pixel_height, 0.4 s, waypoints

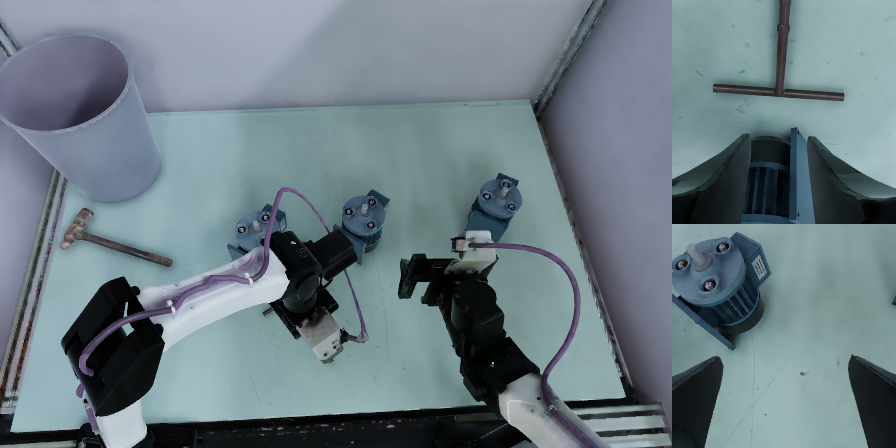R 180 779 344, -14 29 95, 98 17 10, 90. L -66 854 308, 1 100 6, -79 4 -61, 40. Camera 926, 2 88 47, 100 -2 0

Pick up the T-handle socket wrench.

R429262147 L296305050495505503499
